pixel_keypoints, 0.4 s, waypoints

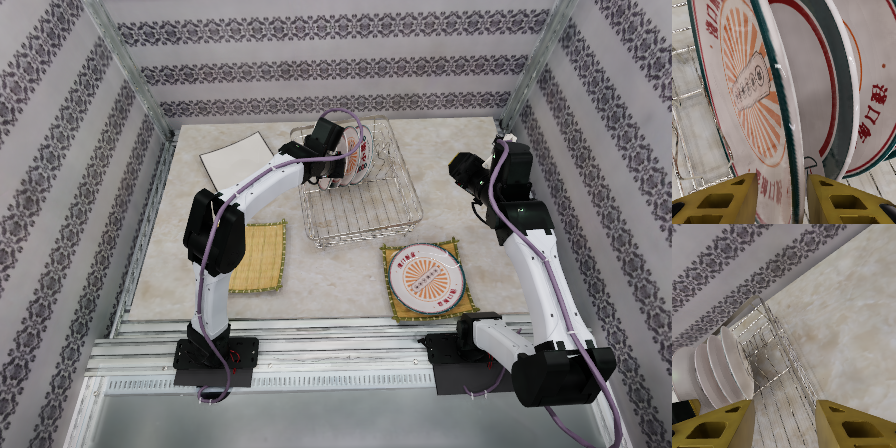R 283 -128 821, -11 -49 86, 82 45 36, 28. L -10 -160 1004, 22 -14 97, 97 11 -21, 23. Camera 939, -2 -51 -86

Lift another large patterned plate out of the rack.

R652447500620407501633421499 L486405493505403493492402492
